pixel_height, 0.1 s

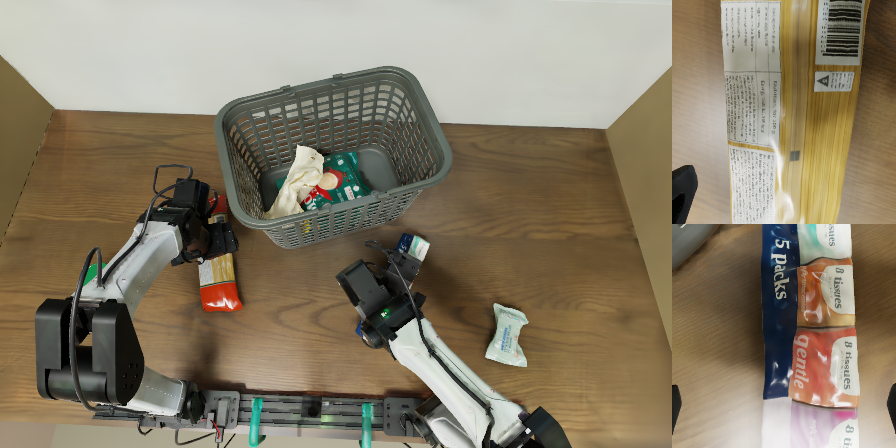R 115 794 181, 23 84 49, 88 4 -48, 105. L -285 827 277, -7 98 16, 97 3 25, 103. Camera 893, 0 93 38, 100 0 0

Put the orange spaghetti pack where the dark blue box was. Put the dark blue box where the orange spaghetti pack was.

R390291061491498498501 L214251044498501497500
